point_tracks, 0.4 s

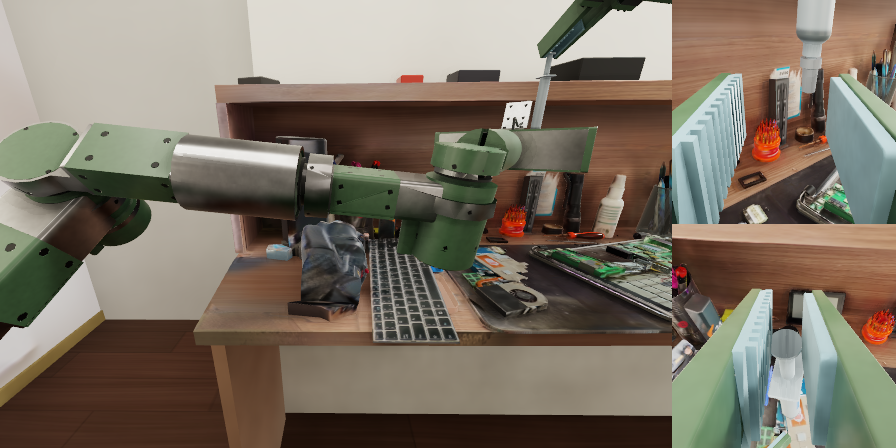R 302 -249 403, -12 26 96, 99 1 12, 12. L 279 -117 435, 63 -23 74, 78 16 -61, 31. Camera 272, -1 -95 -33
0: (655.7, -59.3, 0.288)
1: (543.7, 43.3, 0.401)
2: (564.7, 45.2, 0.405)
10: (506.9, 149.0, 0.346)
11: (542.9, 145.6, 0.419)
12: (503.1, 145.8, 0.450)

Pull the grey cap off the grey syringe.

0: (655.7, -59.3, 0.288)
1: (547.7, 43.6, 0.402)
2: (560.7, 44.8, 0.404)
10: (430.9, 124.1, 0.304)
11: (485.6, 132.0, 0.379)
12: (447.2, 137.4, 0.410)
